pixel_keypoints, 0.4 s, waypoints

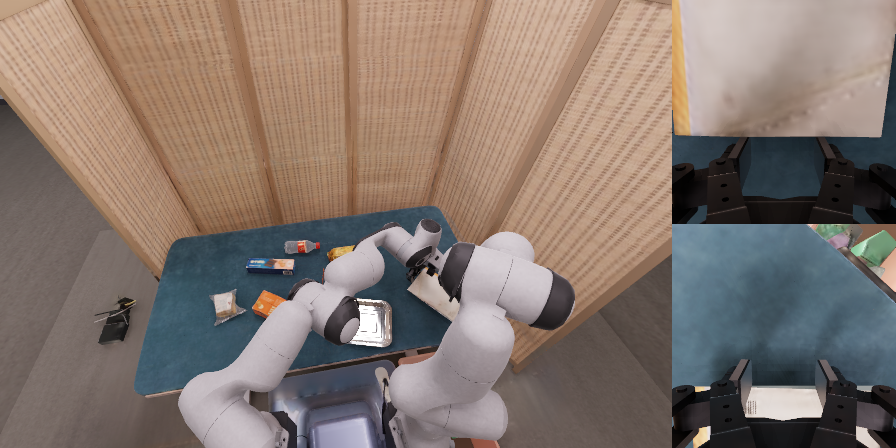R 505 326 1133, 2 67 74, -67 56 -49, 45. L 332 215 1235, 4 64 77, -66 59 -46, 45. Camera 1131, -3 -66 -75

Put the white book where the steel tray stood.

R631596510625609513617630507 L577552501569584499577568501
